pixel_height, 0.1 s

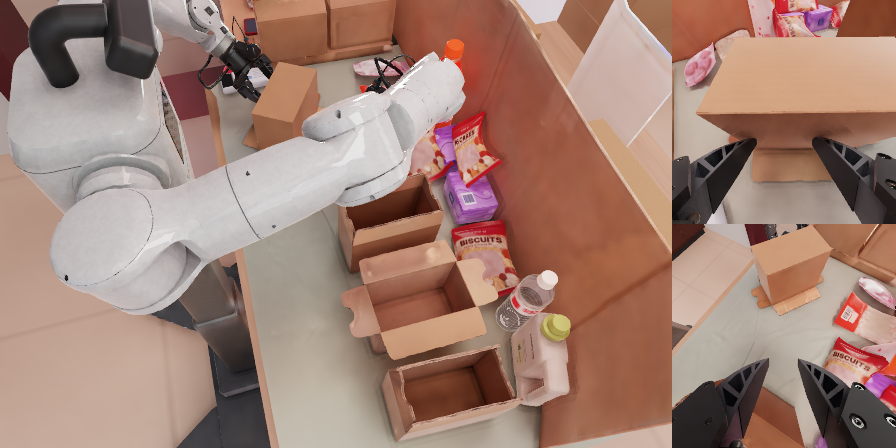R 83 770 680, -35 87 34, 70 0 72, 38. L -181 908 975, 64 74 -19, -29 0 -96, 82. Camera 993, 0 86 51, 100 0 0

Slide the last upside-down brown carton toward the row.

R371138219500508504501 L275092086501507500499
